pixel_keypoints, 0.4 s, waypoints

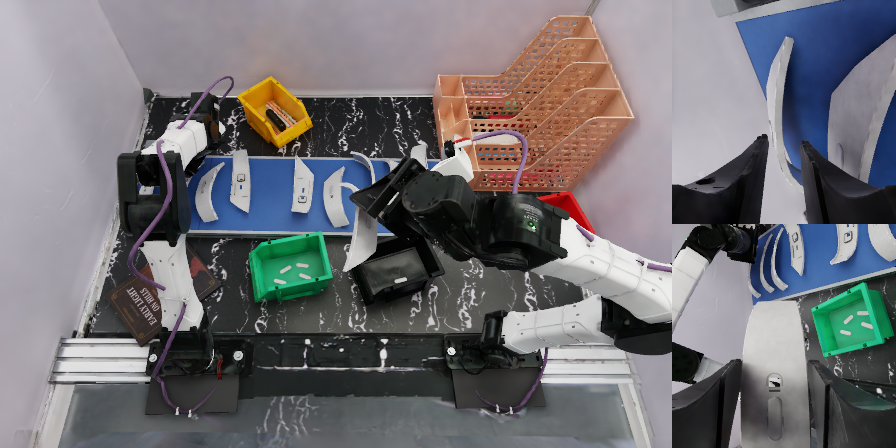R 54 -33 688, -46 -42 78, 65 44 62, 45. L -400 -138 1056, -63 9 77, 66 58 47, 23. Camera 946, 1 -49 -87

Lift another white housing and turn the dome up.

R579519500530464520538473480 L358398417362414443337398436
